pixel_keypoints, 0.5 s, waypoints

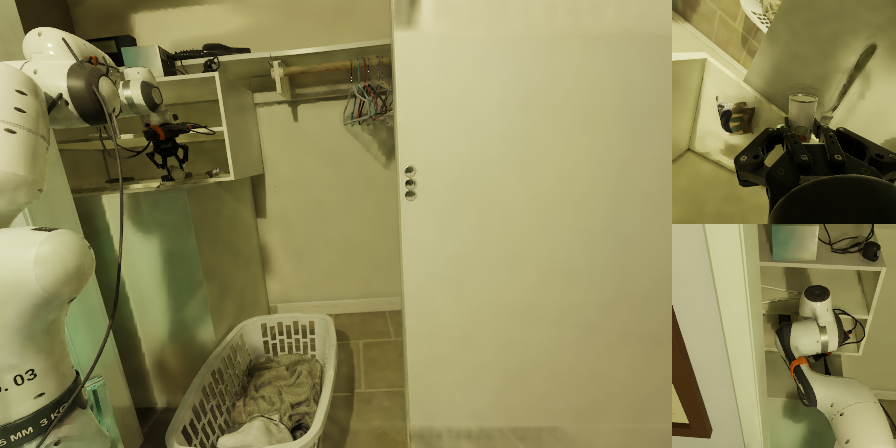R -594 -189 1085, 7 86 51, -78 37 -51, 41. Camera 867, -9 -97 -23

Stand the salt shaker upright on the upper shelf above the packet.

R329372493344420483338423501
